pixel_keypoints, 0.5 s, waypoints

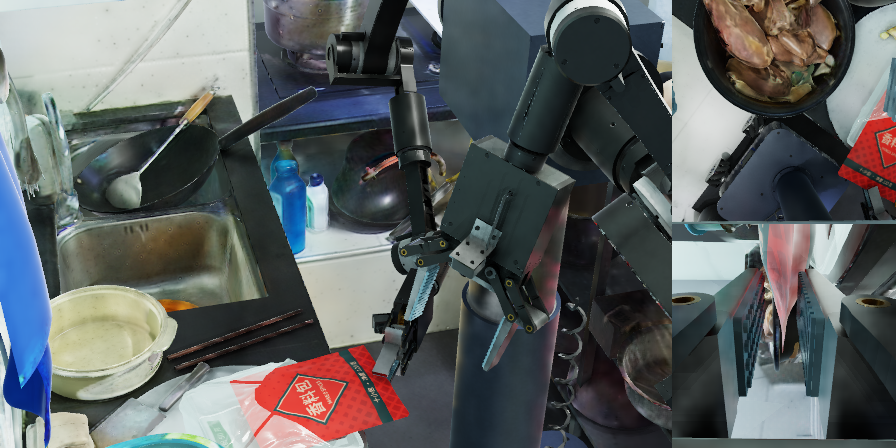R 69 220 1609, -34 53 -78, 1 83 56, 14. L 113 116 1089, -28 84 46, -78 -48 41, 84. Camera 1122, 0 -83 -55

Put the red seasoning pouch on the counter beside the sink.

R597603532589663532587684530 L654523500
